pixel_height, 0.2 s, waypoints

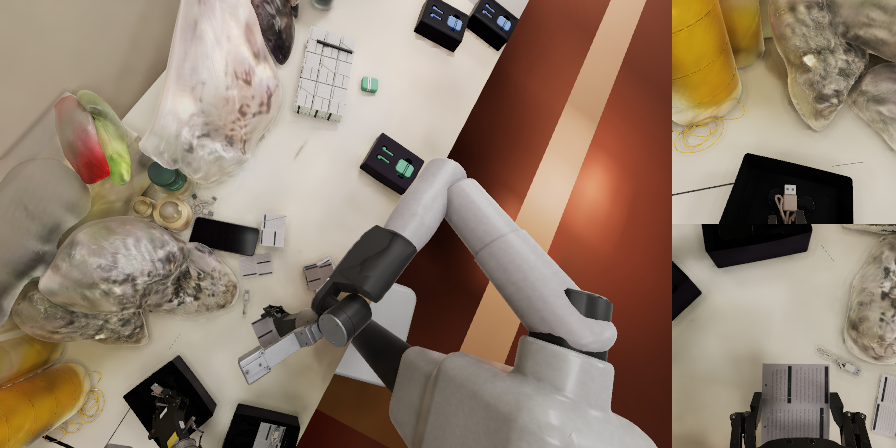R -15 668 -168, -47 85 -24, -42 2 91, 63. L -260 732 -329, -52 77 38, 59 1 80, 18. Camera 782, 20 97 12, 98 -20 0

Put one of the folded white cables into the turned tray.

R272327116501500501498 L164397045500500500482
